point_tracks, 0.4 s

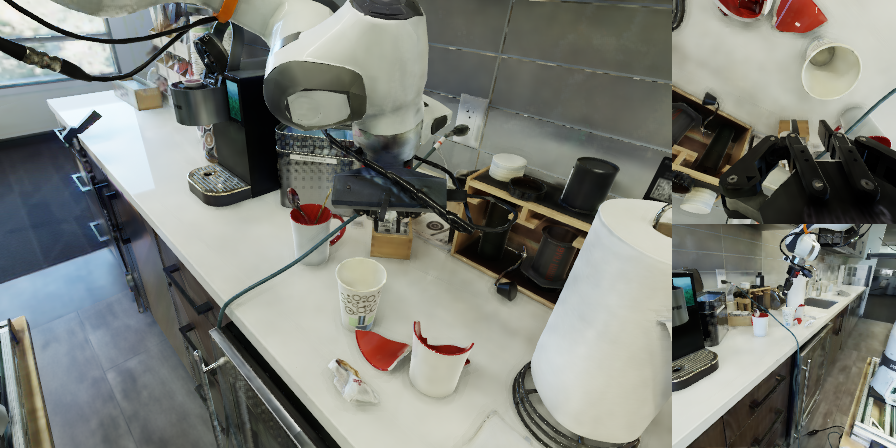R 86 -1 642, 11 62 78, -98 -6 19, 30. Camera 548, 2 -84 -54
0: (387.6, 170.0, 0.549)
1: (403.9, 224.2, 0.637)
2: (372.9, 222.5, 0.647)

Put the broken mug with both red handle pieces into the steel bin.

0: (409.4, 229.7, 0.479)
1: (424.7, 286.4, 0.562)
2: (388.8, 285.5, 0.569)
